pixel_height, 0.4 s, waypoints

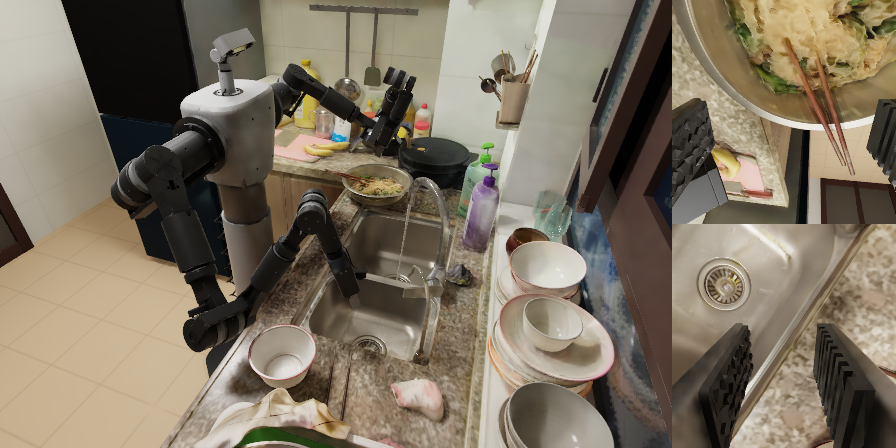R 42 717 722, 31 95 -7, 23 -15 -96, 28. L 179 645 1459, -26 93 25, -43 12 -89, 70. Camera 842, 0 56 83, 100 0 0

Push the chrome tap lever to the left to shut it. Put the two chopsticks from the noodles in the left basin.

R377300078492513451472 L370165129528453510491
